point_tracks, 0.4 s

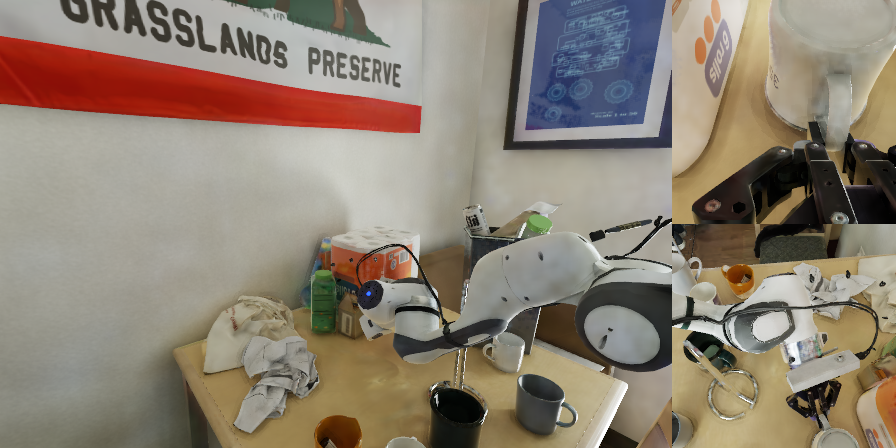R 226 330 993, 44 50 75, 81 13 -56, 14. Camera 573, 2 -98 -21
0: (398.6, 321.4, 0.903)
1: (404.9, 330.3, 1.003)
2: (415.5, 333.9, 0.984)

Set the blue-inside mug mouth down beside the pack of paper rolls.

0: (397.9, 328.1, 0.908)
1: (406.3, 337.1, 1.004)
2: (412.5, 339.3, 0.992)
